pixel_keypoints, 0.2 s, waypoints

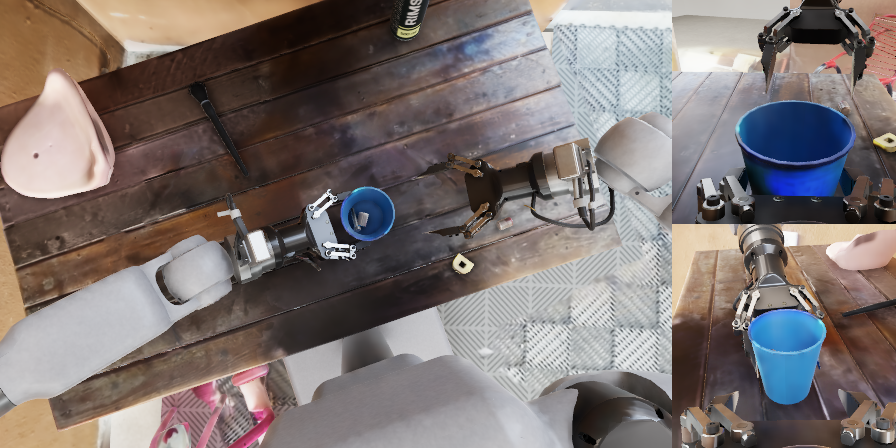R 138 -30 696, -83 20 52, -18 -98 9, 88. L 58 -15 738, 87 -28 40, 34 93 -9, 74. Camera 800, -2 -9 -100

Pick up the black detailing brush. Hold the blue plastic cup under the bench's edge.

R661445500591523500579422500 L471517509538509511528466506
